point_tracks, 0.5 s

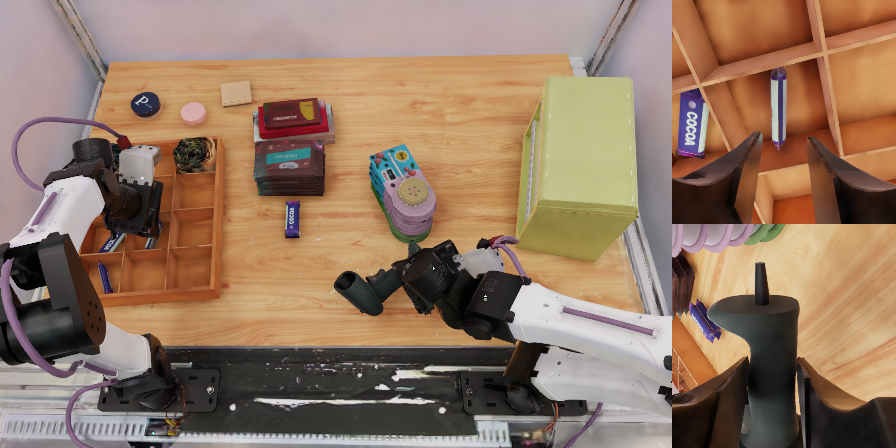R 120 85 924, -12 -27 95, 46 84 30, 35. L -355 10 1001, 11 11 99, 98 15 -12, 34. Camera 936, -3 -48 -88
0: (424.9, 301.4, 0.810)
1: (398.5, 259.9, 0.916)
2: (411.9, 285.7, 0.932)
10: (113.3, 222.1, 0.883)
11: (160.1, 231.3, 0.998)
12: (133.0, 227.0, 1.005)

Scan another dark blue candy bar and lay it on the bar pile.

0: (424.9, 301.5, 0.810)
1: (402.9, 268.3, 0.921)
2: (407.8, 277.7, 0.927)
10: (120.5, 227.6, 0.915)
11: (164.7, 234.9, 1.031)
12: (138.8, 230.6, 1.037)
